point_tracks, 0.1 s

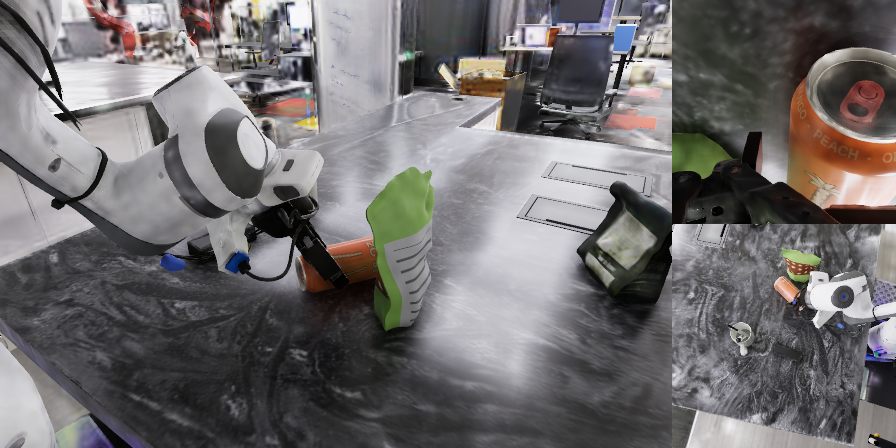R -7 70 672, 49 67 57, -37 -43 82, 89. Camera 409, -3 -88 -47
0: (289.8, 217.2, 0.604)
1: (345.3, 288.3, 0.627)
2: (319.8, 252.1, 0.717)

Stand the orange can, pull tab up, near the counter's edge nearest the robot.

0: (290.7, 217.3, 0.610)
1: (340.3, 280.7, 0.649)
2: (325.0, 258.0, 0.706)
